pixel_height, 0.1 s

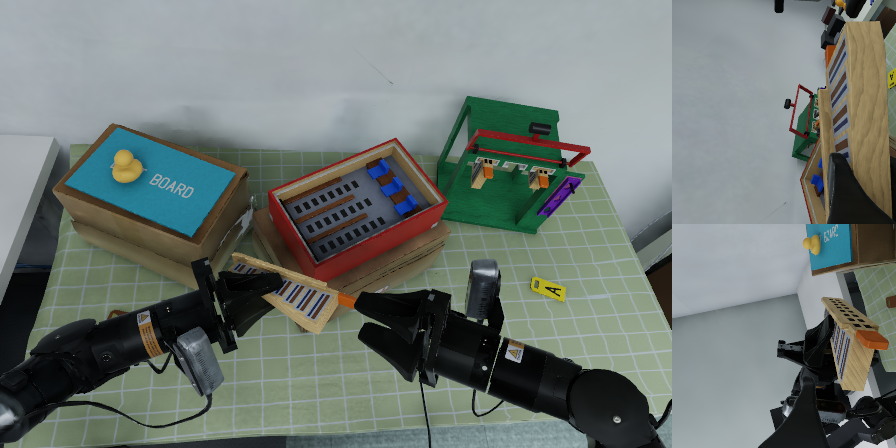R 79 472 163, -87 27 41, 17 95 -28, 50. L -29 525 214, 92 0 39, 15 93 -34, 18. Camera 849, 8 86 51, 100 -9 0

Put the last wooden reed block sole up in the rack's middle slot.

R365331375497494502501 L267292332503503498485
